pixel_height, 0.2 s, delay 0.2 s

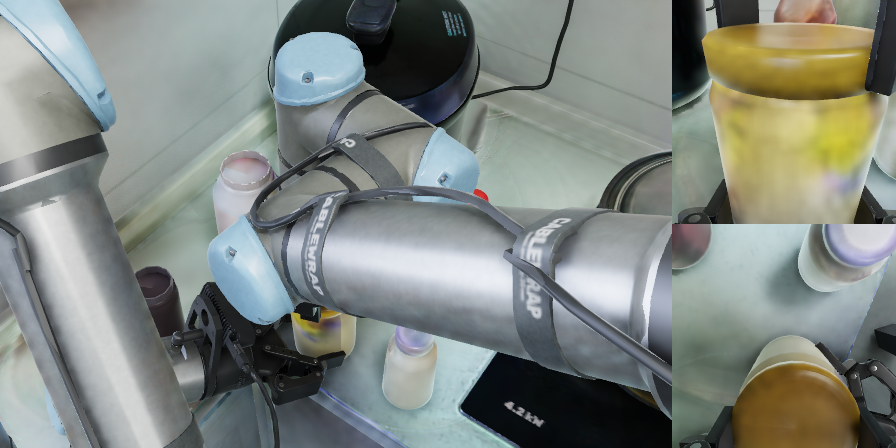R -17 692 530, 1 100 0, -27 0 -96, 76. L -14 780 530, 84 31 46, 48 0 -88, 76. Camera 799, 0 74 67, 100 0 0

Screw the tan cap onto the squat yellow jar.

R321289107500506500511 L325334019500500500512
